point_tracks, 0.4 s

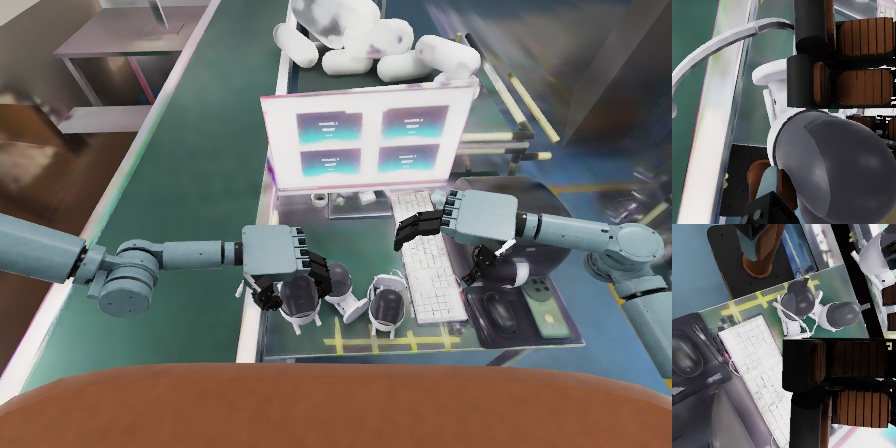R 209 72 620, 2 74 67, 67 48 -56, 123, tips -78 -50 122, -114 -187 106, -91 -203 100, -14 -81 60, 5 -91 52. L -83 141 637, -13 73 67, 82 -30 49, 66, tips -69 71 108, -89 155 115, -64 163 113, -12 83 61, 8 91 52. Base. Camera 803, -1 -62 -79
0: (458.4, 213.6, 0.539)
1: (414.1, 241.9, 0.660)
2: (478.1, 282.5, 0.580)
3: (-0.078, -0.050, 0.122)
4: (-0.114, -0.187, 0.106)
5: (-0.091, -0.203, 0.100)
6: (-0.014, -0.081, 0.060)
7: (0.005, -0.091, 0.052)
10: (297.0, 254.8, 0.556)
11: (312.6, 286.2, 0.658)
12: (274.3, 304.1, 0.616)
13: (-0.069, 0.071, 0.108)
14: (-0.089, 0.155, 0.115)
15: (-0.064, 0.163, 0.113)
16: (-0.012, 0.083, 0.061)
17: (0.008, 0.091, 0.052)
base: (0.000, 0.000, 0.000)

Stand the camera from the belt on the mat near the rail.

0: (458.4, 213.5, 0.539)
1: (414.1, 241.9, 0.660)
2: (478.1, 282.4, 0.580)
3: (-0.077, -0.050, 0.121)
10: (297.0, 258.2, 0.563)
11: (302.4, 292.6, 0.655)
12: (284.8, 301.0, 0.635)
13: (-0.069, 0.071, 0.109)
14: (-0.089, 0.154, 0.115)
15: (-0.064, 0.162, 0.113)
16: (-0.012, 0.082, 0.061)
